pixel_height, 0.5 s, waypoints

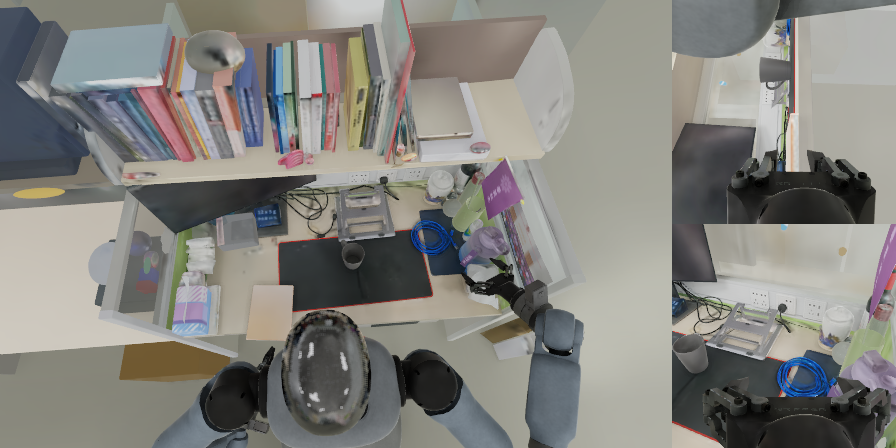R 412 1029 344, -35 58 74, 90 0 44, 103. L -246 1292 123, 35 1 94, 1 100 -2, 36. Camera 1305, -1 90 43, 100 2 0

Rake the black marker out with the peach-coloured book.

L273350009501500501499
